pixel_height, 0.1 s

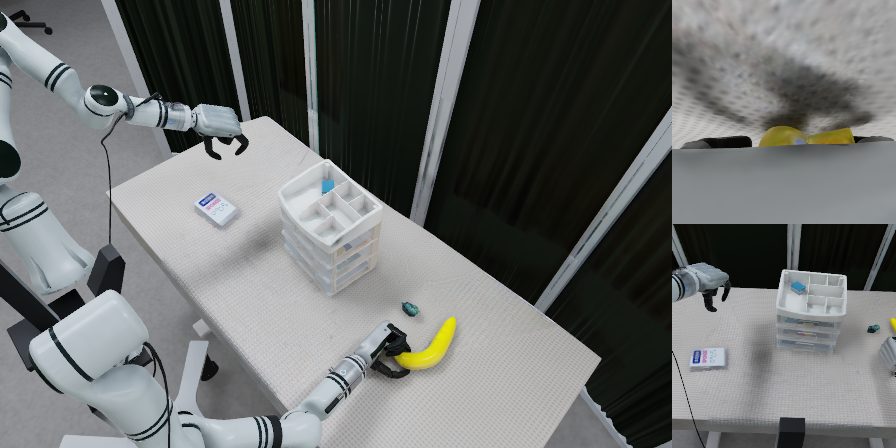R 165 949 395, 71 68 -17, 18 6 98, 49, tips -19 89 123, -34 129 143, -33 83 87, -45 85 69, -60 79 59. L -269 720 833, 1 100 -1, 93 0 37, 36, tips -11 93 120, 6 124 147, 14 81 85, 30 85 76, 47 83 69. Camera 967, 0 76 64, 100 0 0

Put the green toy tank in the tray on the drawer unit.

R407361018500500500507t500501499 L228155247500500500506t500500499i500500500
